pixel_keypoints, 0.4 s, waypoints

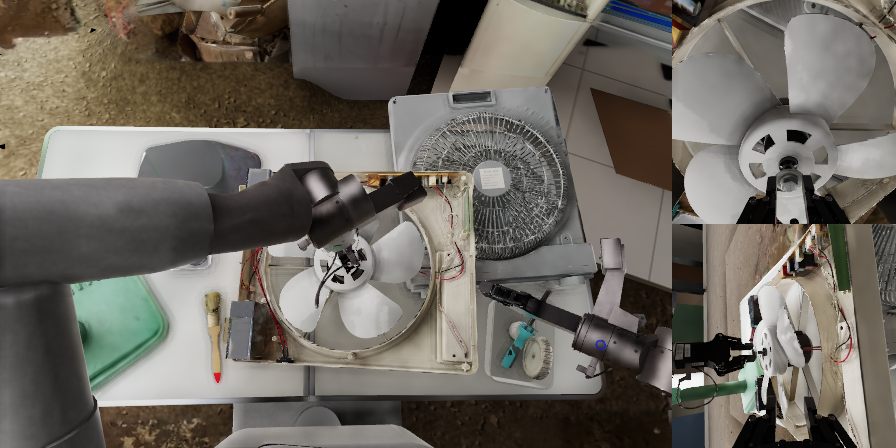R 248 108 757, -78 -31 54, 44 34 83, 26. L 11 54 813, 7 29 95, 52 81 -29, 23. Camera 979, 4 -30 -95

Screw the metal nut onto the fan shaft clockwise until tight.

R729645500 L502522518510555519504542511
